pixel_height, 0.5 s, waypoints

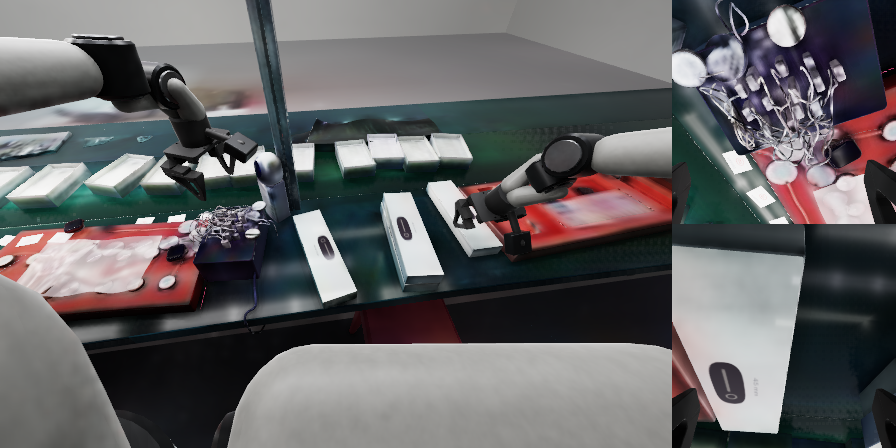R 329 430 432, -5 92 39, -97 4 -22, 88. L -247 305 420, 0 100 0, -30 0 -95, 89. Base. Camera 519, -1 72 70, 100 1 0

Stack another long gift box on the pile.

R474212070487508502502 L216182214500500500500 B500500500
